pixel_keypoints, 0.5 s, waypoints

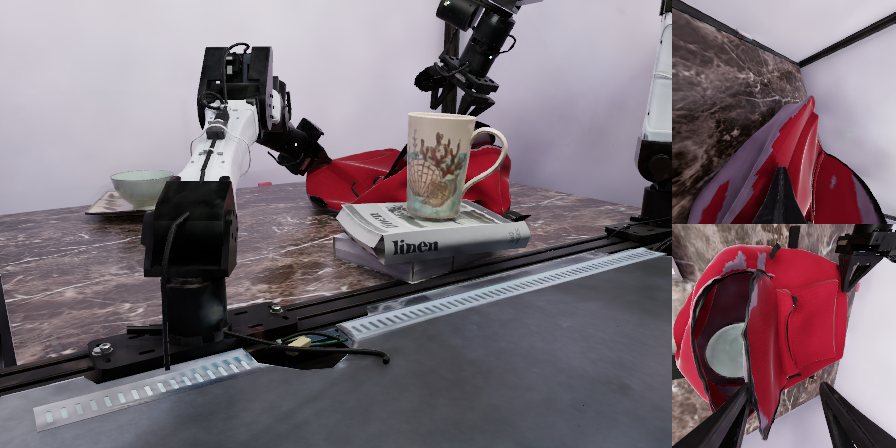R 209 -206 1113, -37 77 52, -50 -64 59, 70. L -21 -138 1257, 61 21 76, 55 -80 -23, 0. Camera 269, -1 -97 -25

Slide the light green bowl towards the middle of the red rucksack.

R616228538597330545573292536 L450384504491404504486415504
